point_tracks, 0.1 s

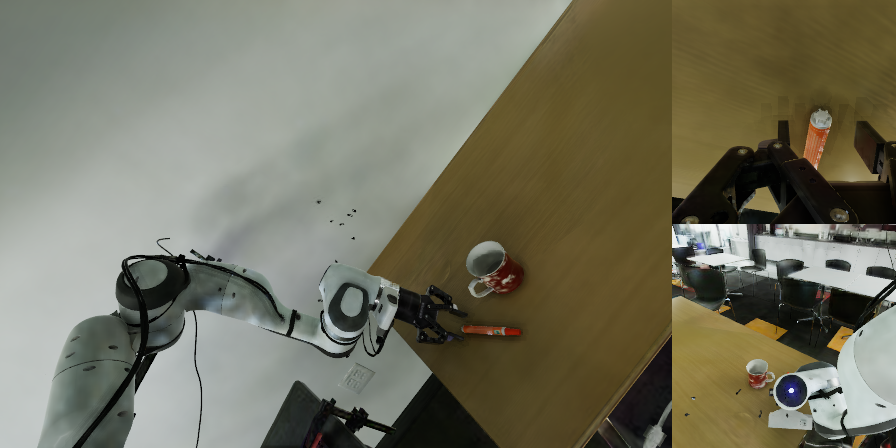R 297 244 779, 94 35 -4, 33 -82 46, 54. Camera 710, -72 -53 -44
0: (412.8, 308.2, 0.784)
1: (458.0, 341.6, 0.762)
2: (462.8, 311.6, 0.796)

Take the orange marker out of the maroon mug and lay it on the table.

0: (395.2, 300.0, 0.774)
1: (439.4, 341.1, 0.743)
2: (447.5, 296.8, 0.793)
